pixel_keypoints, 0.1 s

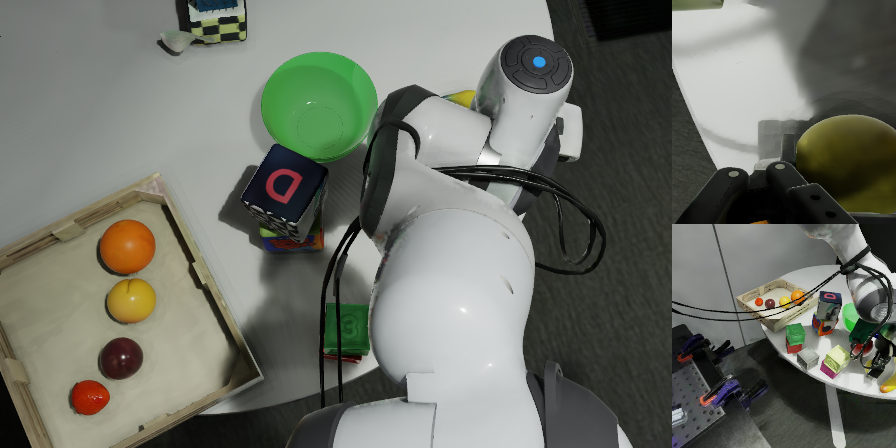R 191 -62 1105, 0 27 96, -62 -75 21, 61. Camera 1070, 0 -27 -96

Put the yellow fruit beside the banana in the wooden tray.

R661365454654434463634400456
